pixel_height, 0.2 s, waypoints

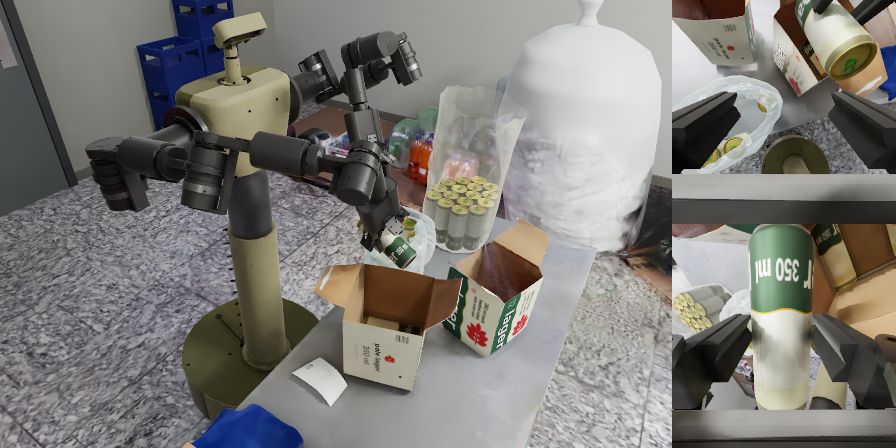R 123 655 898, 21 87 45, -72 45 -53, 52. L 103 609 1049, 21 88 -42, -79 -11 -61, 75. Camera 982, 0 56 83, 100 0 0

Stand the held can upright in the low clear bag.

R387235328512513507489 L375185387496499498503
